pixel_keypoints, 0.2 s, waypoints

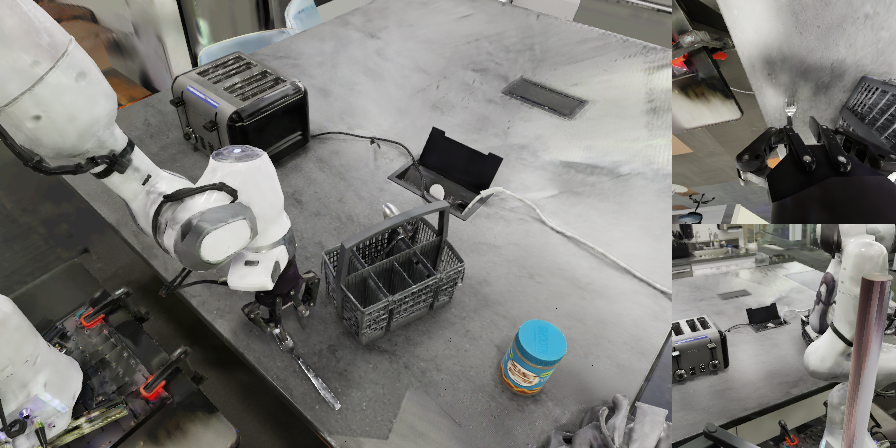R -77 181 817, 15 80 58, 83 -42 37, 36. Camera 765, 0 -70 -72

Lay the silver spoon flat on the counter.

R447515444444609456475583460
